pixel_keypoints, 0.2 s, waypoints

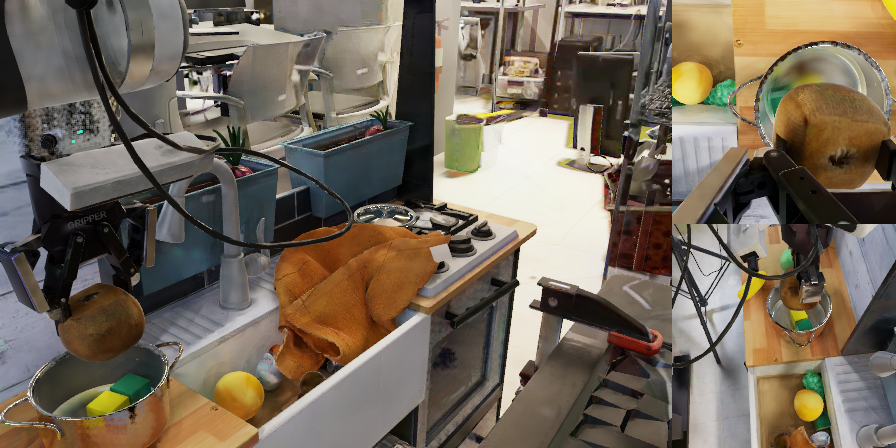R -225 88 592, 1 93 38, -60 30 -74, 60. Camera 430, 0 -93 -37

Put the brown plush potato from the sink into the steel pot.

R242474500280638476242665526
